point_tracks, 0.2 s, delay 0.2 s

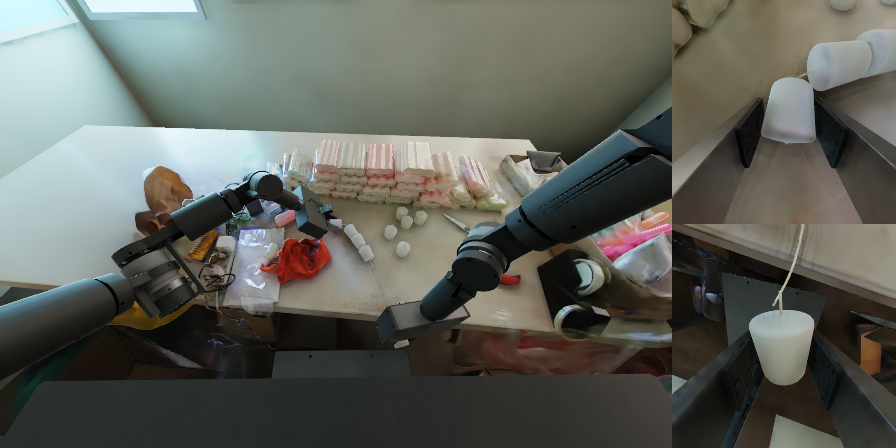R 150 269 516, -14 68 72, 97 -6 25, 36. L -7 1 747, 64 35 69, 23 76 -60, 39. Base. Head 0 52. Camera 613, -2 -61 -79
0: (420.8, 318.9, 0.430)
1: (388.7, 339.9, 0.509)
2: (409.9, 335.4, 0.524)
10: (308.6, 210.7, 0.665)
11: (336.1, 231.0, 0.729)
12: (332.1, 217.8, 0.765)
base: (0.000, 0.000, 0.000)
head: (0.000, 0.906)

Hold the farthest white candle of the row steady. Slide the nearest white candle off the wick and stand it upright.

0: (423.0, 320.2, 0.421)
1: (390.9, 341.1, 0.501)
2: (410.7, 336.7, 0.514)
10: (308.2, 210.6, 0.665)
11: (335.5, 230.4, 0.731)
12: (331.8, 218.2, 0.764)
